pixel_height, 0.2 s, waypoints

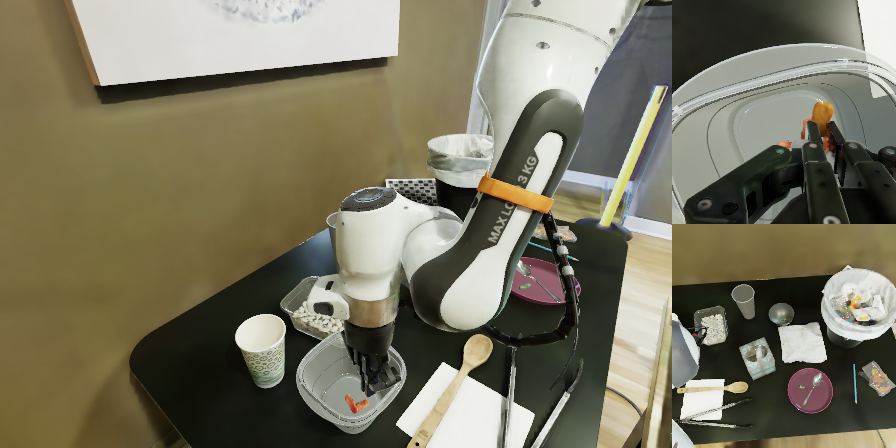R 37 512 377, 1 100 -2, 50 -2 -87, 10. Camera 562, -2 47 88, 100 4 0

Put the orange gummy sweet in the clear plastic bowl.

R362385040502501501490
